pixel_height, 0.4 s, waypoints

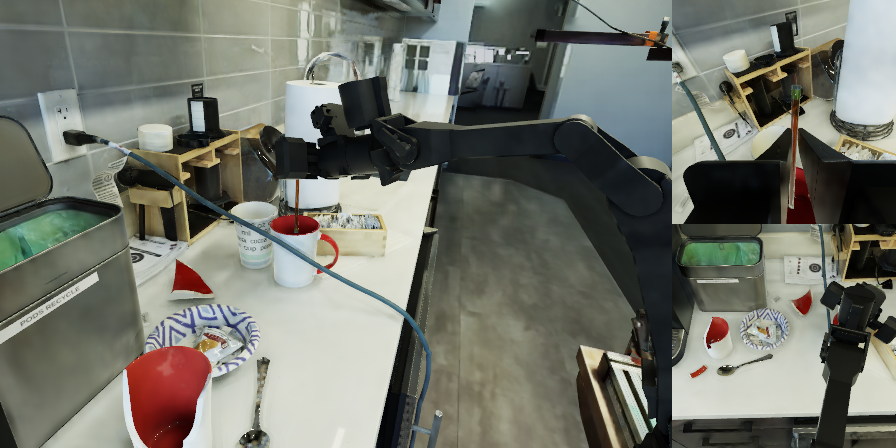R -50 210 699, -65 34 68, 75 17 63, 4. Camera 425, 2 42 91, 100 -6 0

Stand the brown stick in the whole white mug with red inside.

R298183183504500496497
